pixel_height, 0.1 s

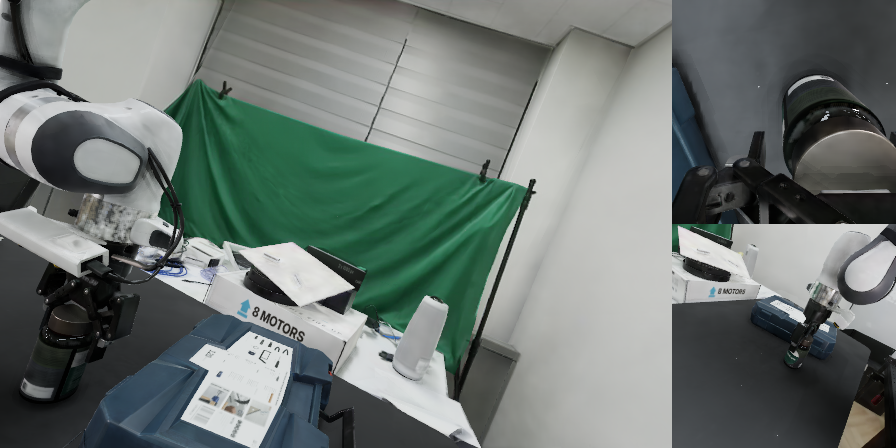R -277 308 449, 0 100 0, -96 0 27, 84. Camera 375, 1 3 100, 93 -37 0

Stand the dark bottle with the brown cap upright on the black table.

R073332088499500500500
